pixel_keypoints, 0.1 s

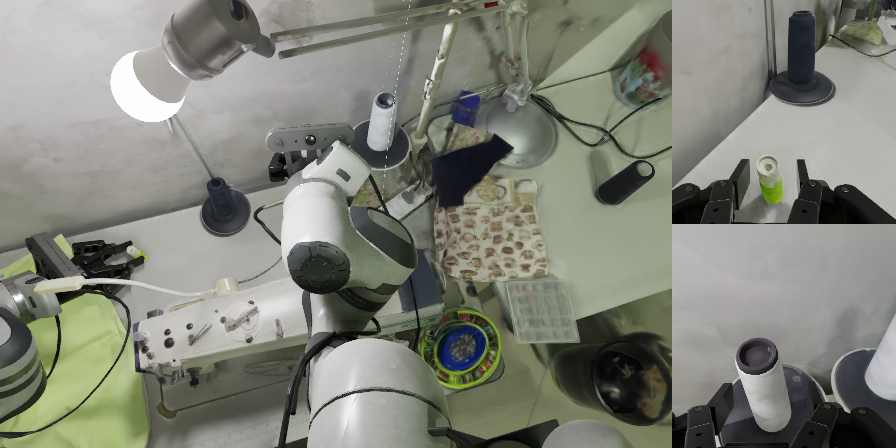R -43 -135 753, -6 -54 84, 100 -7 3, 65. L -431 63 888, 61 -34 72, 70 66 -28, 43. Camera 831, 0 -38 -93

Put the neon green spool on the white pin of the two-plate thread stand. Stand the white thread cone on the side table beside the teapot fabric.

R477428508463385507487382506 L242578505304547511298536499
